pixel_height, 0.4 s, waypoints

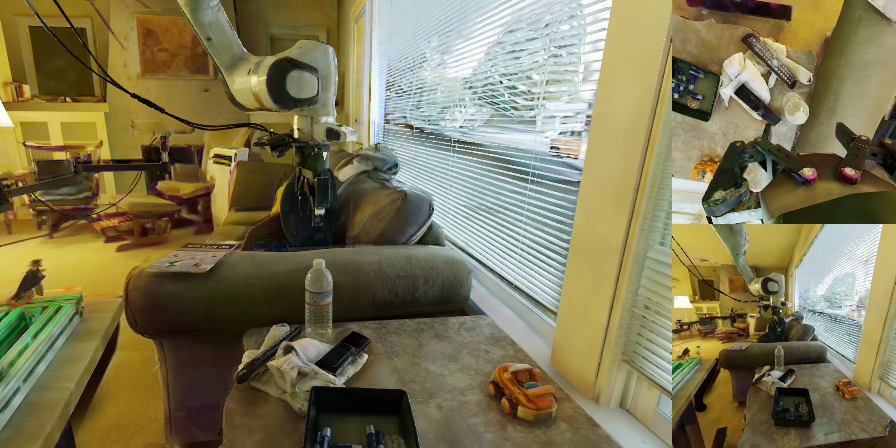R -51 220 790, -3 100 2, -37 -3 93, 88. Camera 516, 1 28 96, 100 -2 0

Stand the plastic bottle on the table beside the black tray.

R319247228497501497500
